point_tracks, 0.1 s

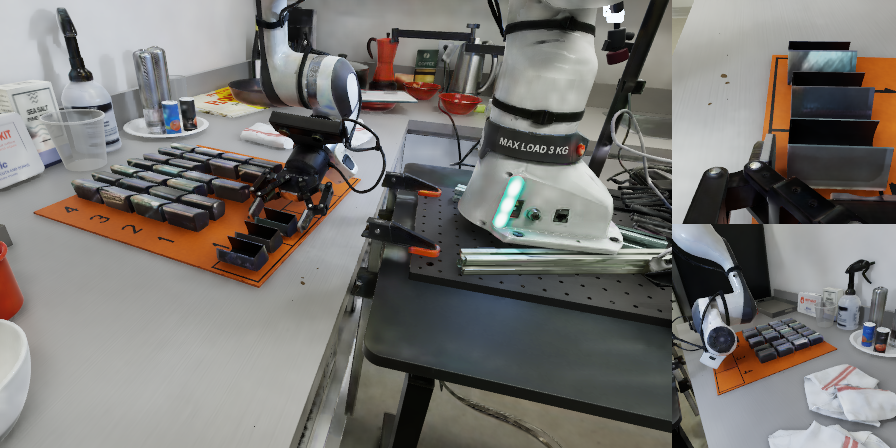R -104 1 654, -36 79 -50, -92 -23 30, 87. Camera 350, 5 -87 -50
0: (303.1, 173.3, 0.714)
1: (303.0, 231.9, 0.638)
2: (247.5, 217.3, 0.670)

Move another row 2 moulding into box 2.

0: (303.6, 170.8, 0.711)
1: (303.7, 230.0, 0.635)
2: (247.6, 215.1, 0.669)
